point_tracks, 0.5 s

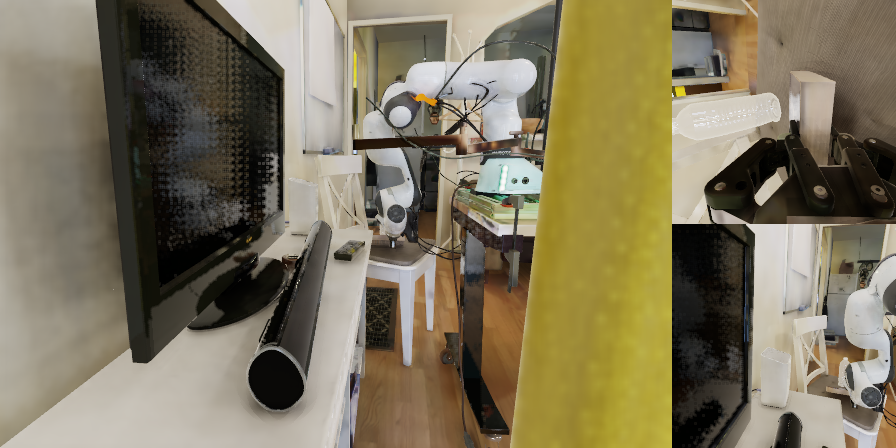R 264 69 1651, 11 32 94, -6 95 -31, 29. Camera 319, 0 -98 -21
0: (393.6, 231.2, 1.538)
1: (392.6, 233.7, 1.658)
2: (392.5, 243.9, 1.643)

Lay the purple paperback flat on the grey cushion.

0: (393.9, 231.8, 1.538)
1: (392.7, 236.5, 1.655)
2: (392.7, 242.1, 1.647)
